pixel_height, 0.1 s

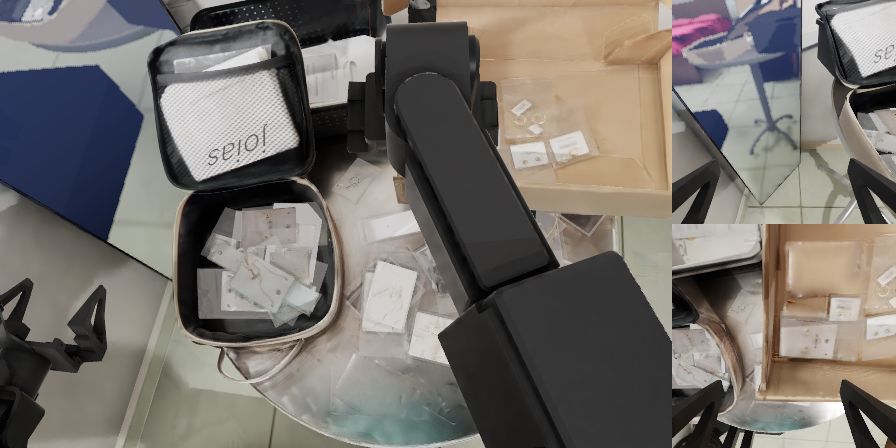R 20 528 260, -1 99 13, 100 1 -4, 93. L -432 633 126, 10 38 92, 99 1 -11, 99. Camera 750, -12 95 30, 99 13 0

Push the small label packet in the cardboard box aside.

R459126228495504499501
